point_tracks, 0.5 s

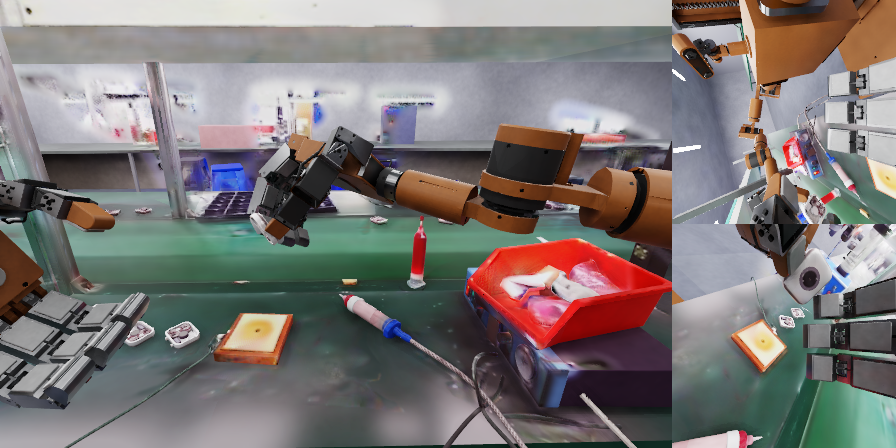R -88 9 469, -42 88 -22, 16 -16 -97, 37, tips -135 -51 132, -144 -103 129, -111 -122 127, -89 -148 114. L -238 33 316, 93 -28 -25, 22 94 -24, 69, tips -131 54 133, -163 133 128, -137 160 128, -111 184 116. Base. Camera 364, 0 -94 -35
0: (311.3, 161.1, 0.495)
1: (276.1, 232.6, 0.496)
2: (275.4, 227.0, 0.441)
3: (-0.135, -0.051, 0.132)
4: (-0.144, -0.103, 0.129)
5: (-0.111, -0.122, 0.127)
6: (-0.089, -0.148, 0.114)
10: (13.2, 286.1, 0.346)
11: (97.0, 302.9, 0.306)
12: (93.5, 215.8, 0.327)
13: (-0.131, 0.054, 0.133)
14: (-0.163, 0.133, 0.128)
15: (-0.137, 0.160, 0.128)
16: (-0.111, 0.184, 0.116)
base: (0.000, 0.000, 0.000)

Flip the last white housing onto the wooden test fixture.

0: (295.0, 173.9, 0.501)
1: (274.4, 247.5, 0.519)
2: (269.8, 248.0, 0.464)
4: (-0.145, -0.104, 0.129)
5: (-0.110, -0.122, 0.127)
10: (13.1, 286.1, 0.346)
11: (96.9, 302.6, 0.306)
12: (93.5, 216.0, 0.327)
16: (-0.111, 0.185, 0.116)
